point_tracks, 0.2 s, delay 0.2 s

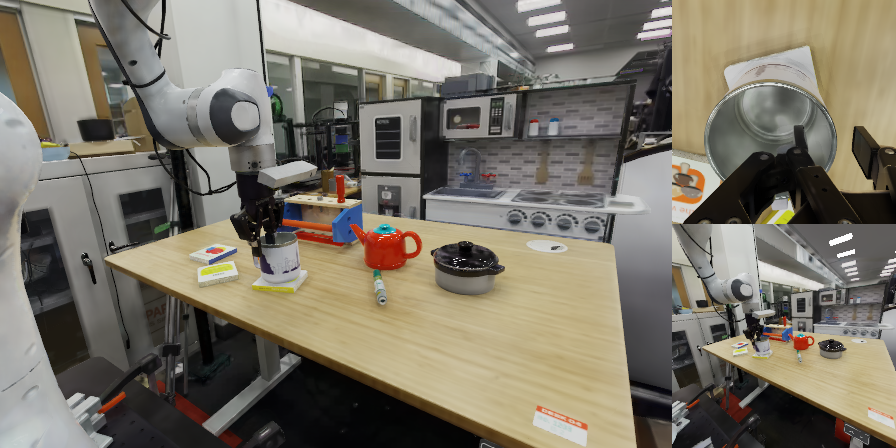R -153 52 730, 6 95 29, -50 28 -82, 40. Camera 348, -6 -96 -29
0: (257.2, 193.0, 0.695)
1: (273.6, 243.6, 0.755)
2: (254.7, 253.2, 0.706)

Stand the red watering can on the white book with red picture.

0: (278.4, 161.9, 0.685)
1: (300.0, 212.7, 0.765)
2: (268.0, 226.9, 0.676)
